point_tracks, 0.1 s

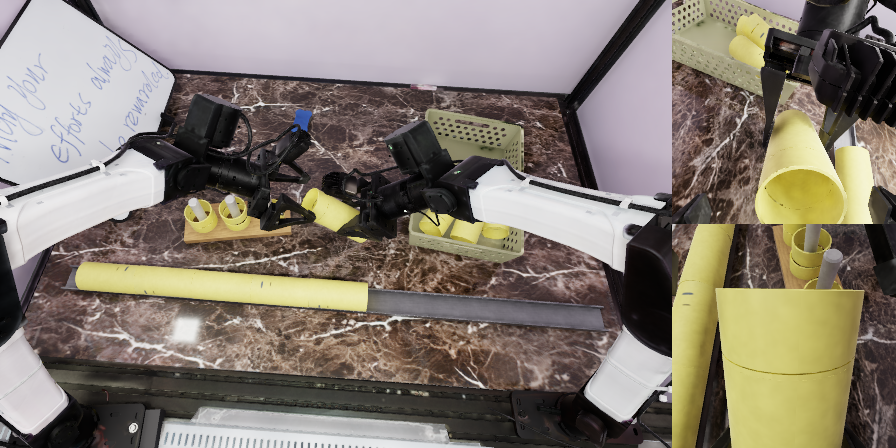R 15 -10 693, -75 26 60, 7 -88 47, 52. L -52 -46 655, 86 25 44, 13 73 -67, 90. Camera 724, 2 -46 -89
0: (402.2, 198.2, 0.621)
1: (343.2, 236.2, 0.677)
2: (345.7, 201.1, 0.710)
10: (235.7, 174.8, 0.602)
11: (308.0, 220.1, 0.618)
12: (302.9, 175.5, 0.692)

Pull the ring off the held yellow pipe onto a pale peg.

0: (402.3, 197.2, 0.620)
1: (344.0, 224.6, 0.685)
2: (345.2, 209.3, 0.700)
10: (241.3, 179.8, 0.608)
11: (312.8, 224.8, 0.623)
12: (307.0, 180.3, 0.698)
